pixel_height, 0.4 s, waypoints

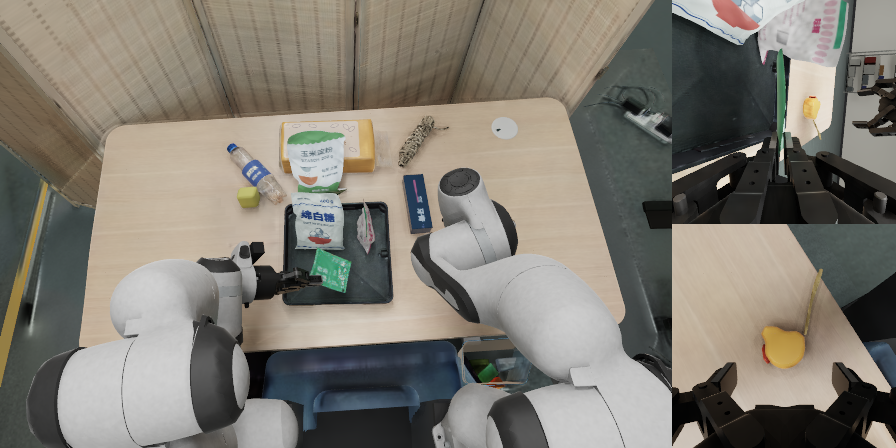R 303 1035 327, 31 94 -15, -45 0 -89, 85. L -66 1061 291, 85 49 16, 49 -87 9, 4. Camera 1194, -1 93 38, 100 1 0

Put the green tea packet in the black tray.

R474262158500500500501 L332275102498503509496
